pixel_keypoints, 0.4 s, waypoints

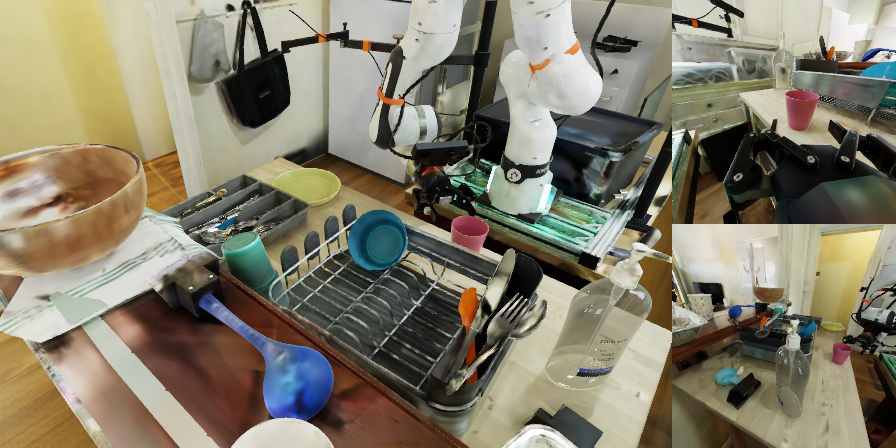R 273 -15 993, 22 66 -72, -98 12 -19, 89. Camera 611, 0 -82 -57

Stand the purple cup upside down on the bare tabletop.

R607480460652522444604530448
